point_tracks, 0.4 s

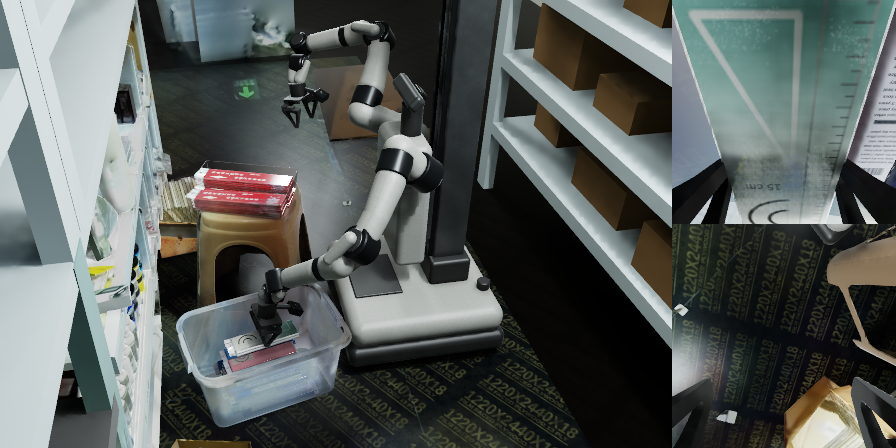R -110 -354 2297, 15 87 47, -52 48 -71, 89. L -214 333 1997, -14 84 53, 40 54 -74, 61. Base. Camera 1542, 0 -83 -56
0: (297.6, 86.0, 2.240)
1: (312.5, 114.1, 2.336)
2: (294.8, 126.0, 2.258)
10: (267.5, 305.1, 1.934)
11: (268.3, 345.6, 1.967)
12: (259.6, 327.6, 2.027)
base: (0.000, 0.000, 0.000)

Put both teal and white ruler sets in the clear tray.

0: (297.6, 86.0, 2.240)
1: (312.5, 114.2, 2.335)
2: (294.9, 126.0, 2.258)
10: (264.3, 279.5, 1.878)
11: (264.5, 320.9, 1.913)
12: (256.4, 304.7, 1.968)
